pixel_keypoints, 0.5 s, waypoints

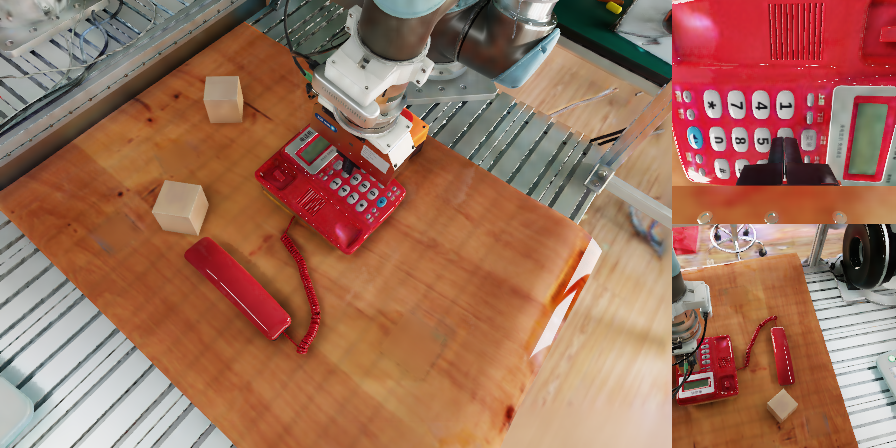R 21 -91 730, -15 40 90, -75 -64 15, 0. Camera 653, 3 -49 -87

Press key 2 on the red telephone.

R527354509518425508508414508
